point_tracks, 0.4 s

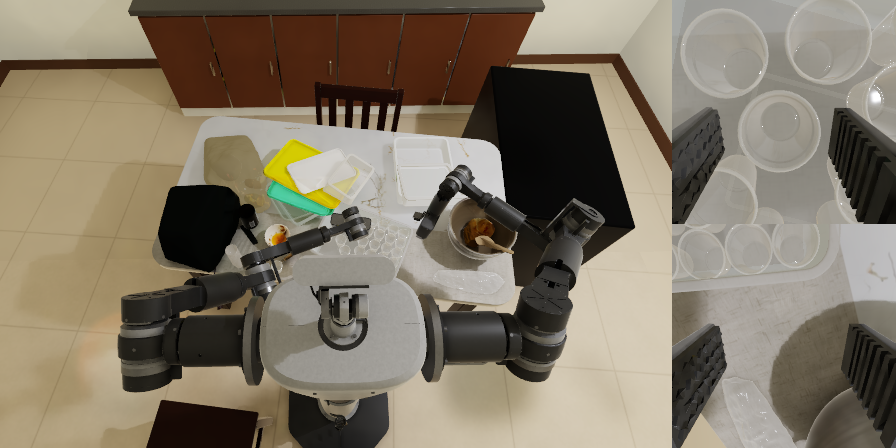R 324 21 1419, -7 45 89, 48 -77 43, 57. L 60 20 1517, 5 20 98, 99 14 -8, 50. Camera 1399, 0 -49 -87
0: (432.6, 214.2, 1.312)
1: (419.1, 237.6, 1.402)
2: (426.9, 221.7, 1.435)
10: (350.9, 222.6, 1.400)
11: (359.9, 230.2, 1.515)
12: (342.5, 227.6, 1.520)

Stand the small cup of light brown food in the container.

0: (432.6, 214.2, 1.312)
1: (419.0, 237.7, 1.402)
2: (426.9, 221.6, 1.435)
10: (351.4, 220.3, 1.380)
11: (362.4, 228.4, 1.494)
12: (340.8, 225.3, 1.500)
